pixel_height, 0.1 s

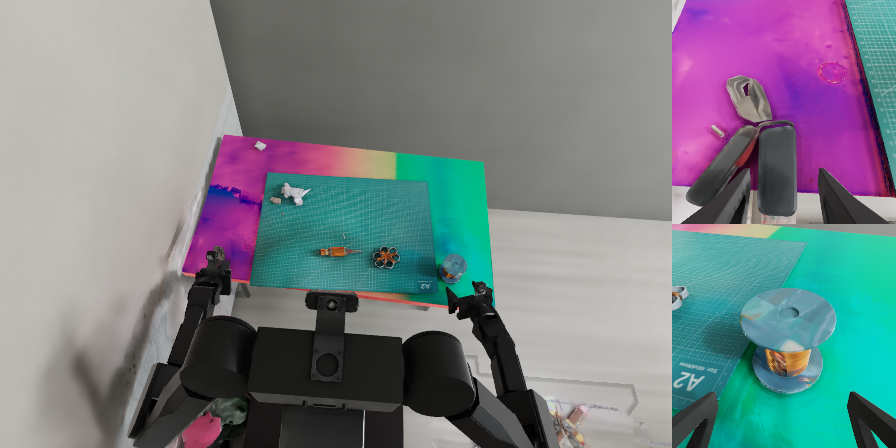R 410 1177 475, -23 38 90, 97 1 24, 84. L -329 1191 527, 5 67 74, 100 0 -7, 43. Camera 1228, 2 86 51, 100 -2 0

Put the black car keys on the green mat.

R461288050500500500501 L221273035500500500502
